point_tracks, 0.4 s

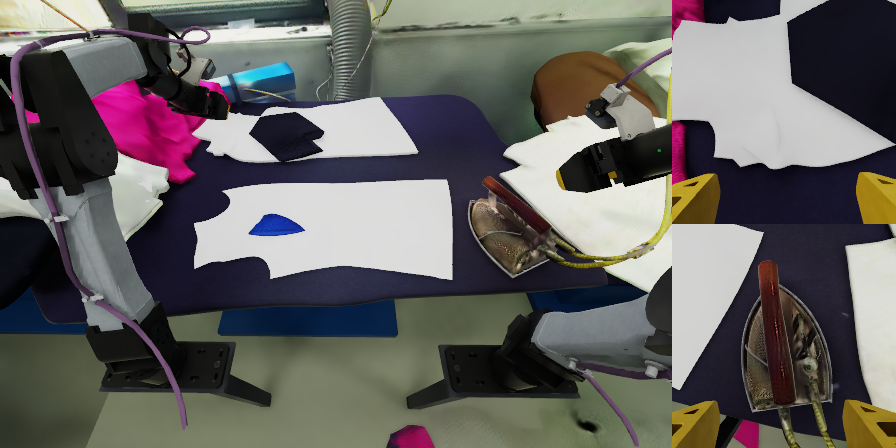R 400 -80 456, -13 13 98, 96 -23 16, 58. L -315 -283 701, 19 -2 98, 96 21 -18, 64. Camera 553, -1 -59 -81
0: (678.9, 145.1, 0.339)
1: (560.7, 179.9, 0.450)
2: (599.8, 170.3, 0.463)
10: (174.5, 89.5, 0.583)
11: (225.4, 113.6, 0.694)
12: (196.0, 108.9, 0.709)

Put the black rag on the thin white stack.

done
